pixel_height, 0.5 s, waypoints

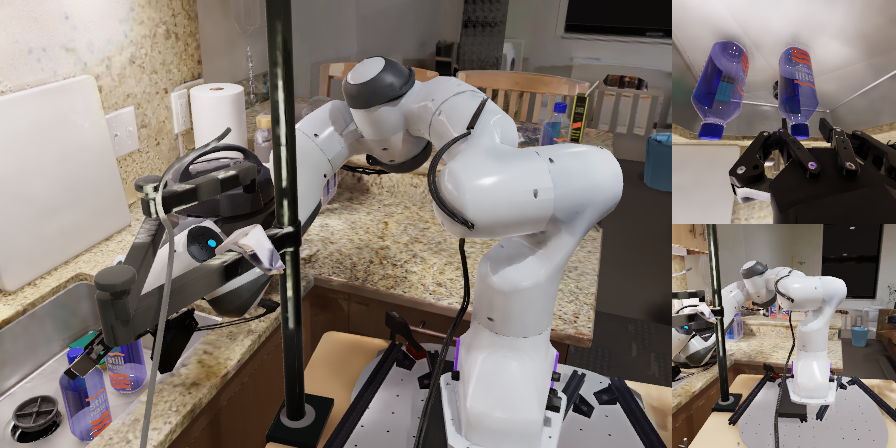R -437 658 830, -71 70 9, -13 0 -99, 55. Camera 823, 0 43 90, 100 0 0

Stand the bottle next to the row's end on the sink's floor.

R093334221503496504499
